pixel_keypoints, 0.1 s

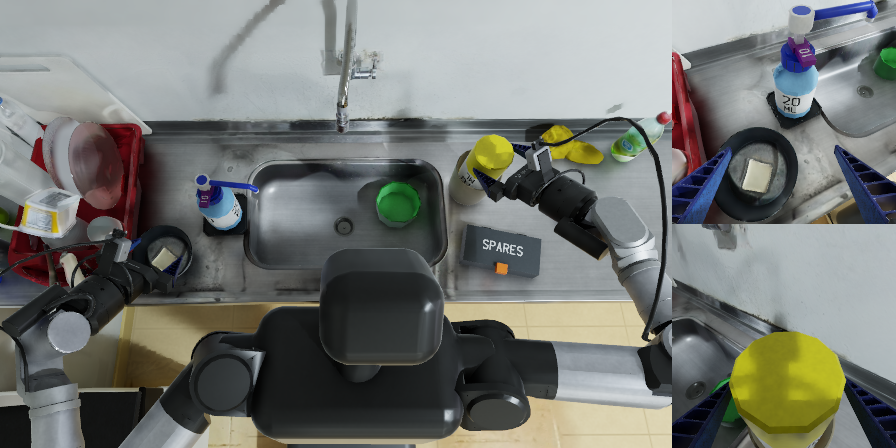R 361 -152 1006, -58 -58 57, 79 -58 20, 103. L -387 56 952, 32 -52 79, 92 36 -13, 103. Camera 1218, 0 -33 -94

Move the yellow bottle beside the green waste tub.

R698442501635423501673379501
